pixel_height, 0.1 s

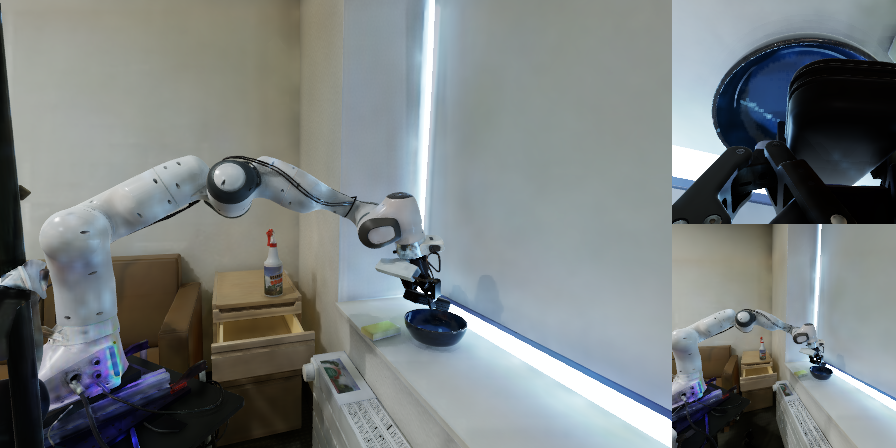R 271 353 964, 29 94 20, -57 0 82, 55. Camera 528, 0 12 99, 100 -2 0

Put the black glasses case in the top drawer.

R413303180500502500460
